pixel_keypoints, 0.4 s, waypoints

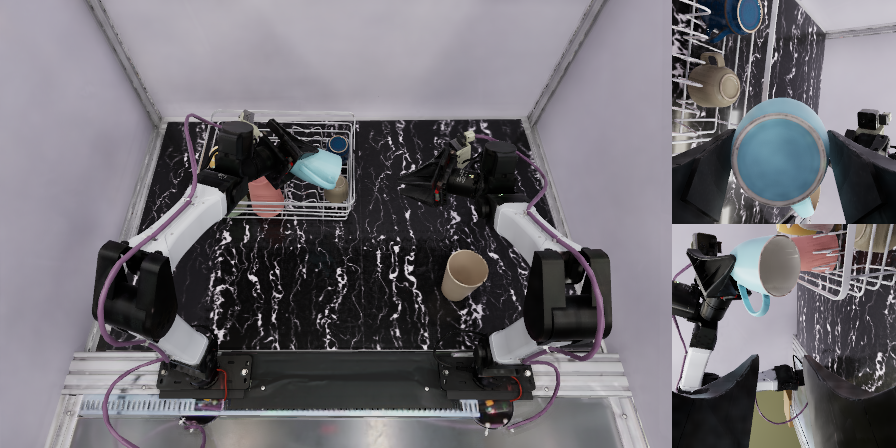R 150 -87 893, -87 -27 41, 24 50 83, 38. L -75 -145 927, 54 -41 73, 52 -52 -68, 75. Camera 952, -1 -50 -86

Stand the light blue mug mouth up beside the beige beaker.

R619458511564422496564448503 L447447468490391452485416435
